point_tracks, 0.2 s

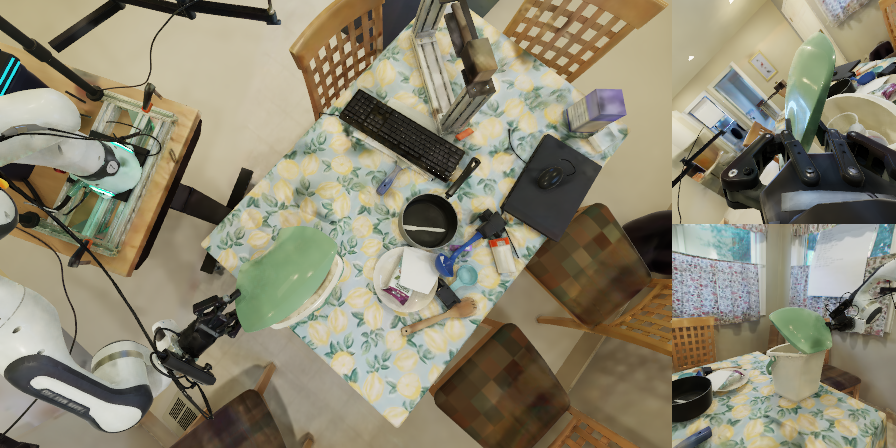R -231 183 758, 75 -66 9, 49 65 58, 33. Camera 1086, 0 -15 -99
0: (202.9, 332.6, 0.746)
1: (234.2, 293.3, 0.742)
2: (248.7, 304.2, 0.773)

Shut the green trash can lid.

0: (215.3, 339.0, 0.776)
1: (246.1, 302.6, 0.768)
2: (257.6, 308.7, 0.809)
